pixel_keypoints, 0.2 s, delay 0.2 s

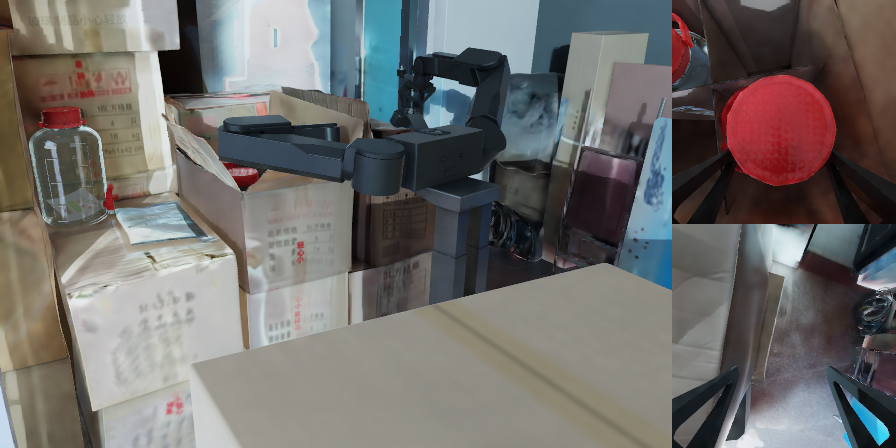R 291 -451 2234, -18 75 64, 72 -34 61, 100. L -60 -136 1799, -16 64 76, 95 -11 28, 95. Camera 1343, 0 -94 -34

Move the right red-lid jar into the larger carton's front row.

R574273480555323476570313480 L488404495496449489470453494
